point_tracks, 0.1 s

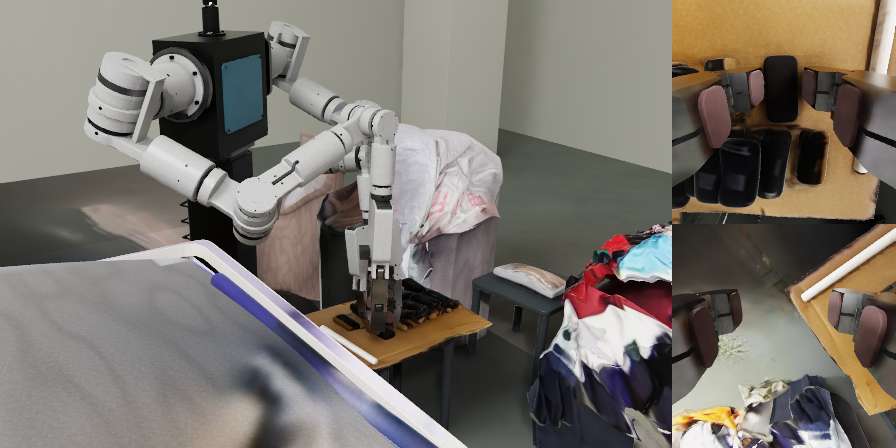R 90 214 1688, -4 96 28, 0 -29 96, 101. L 122 270 1900, 11 97 20, -79 21 -57, 54. Camera 940, 0 -94 -34
0: (377.5, 267.3, 1.654)
1: (376.3, 326.8, 1.630)
2: (373.5, 305.6, 1.746)
10: (378.0, 283.1, 1.876)
11: (372.0, 331.1, 1.879)
12: (393.2, 322.9, 1.921)

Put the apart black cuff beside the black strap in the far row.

0: (377.5, 267.3, 1.654)
1: (376.2, 326.8, 1.630)
2: (373.4, 305.7, 1.746)
10: (380.1, 268.6, 1.868)
11: (373.4, 317.1, 1.869)
12: (395.9, 308.6, 1.915)
